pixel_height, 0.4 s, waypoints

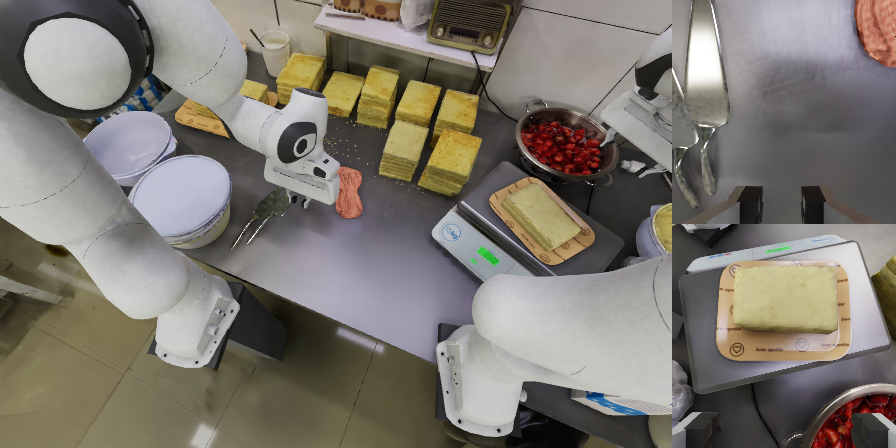R 611 520 434, -13 99 -7, -46 0 89, 73. L -110 693 440, -18 91 -38, 91 1 -41, 21. Camera 802, -1 88 47, 100 2 0

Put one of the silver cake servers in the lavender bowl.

R625157282500500500503 L270204072496535502503
